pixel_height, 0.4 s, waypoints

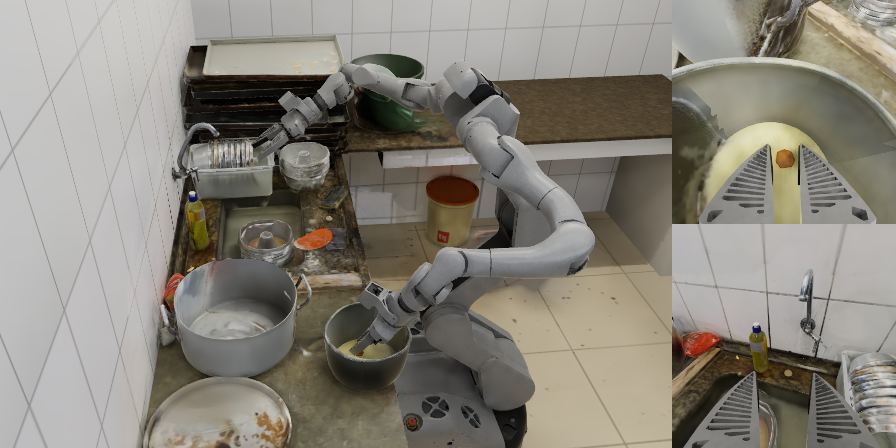R -255 982 1872, -79 53 -30, -36 0 93, 70. L 59 1211 1202, -46 85 26, 49 0 87, 35. Camera 1254, 0 56 83, 100 0 0

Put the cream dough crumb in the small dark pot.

L362317143502502502501
